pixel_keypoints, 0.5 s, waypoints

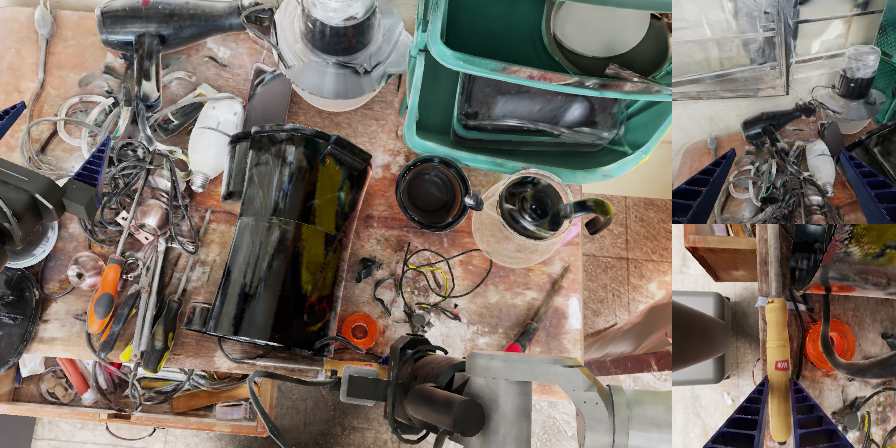R 62 207 908, -41 8 91, 10 -99 13, 22. L -302 -108 716, 35 -78 51, 93 37 -6, 103. Camera 951, 0 -25 -97

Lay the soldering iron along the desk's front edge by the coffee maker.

R590740501542749500546693501
